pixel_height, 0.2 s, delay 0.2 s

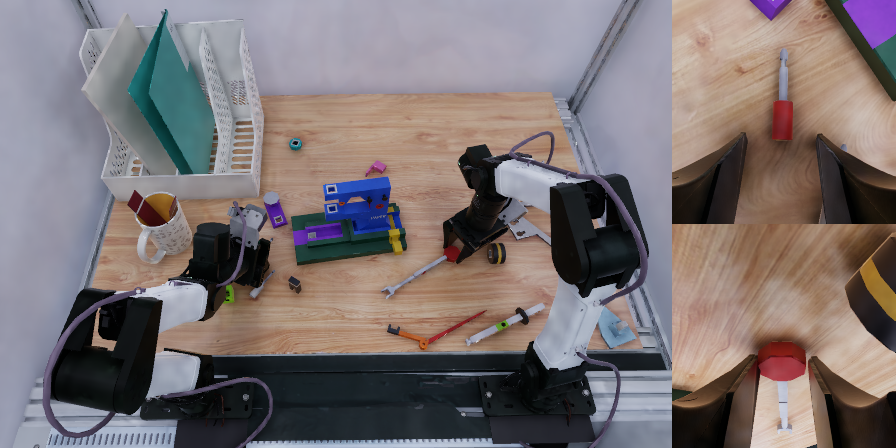R 247 902 499, -1 100 0, 53 1 -85, 34. L -178 901 477, 33 60 73, 91 -1 -41, 46. Camera 920, -1 85 53, 100 1 0

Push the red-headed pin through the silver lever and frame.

R456250019500500500466 L259255018502502500501
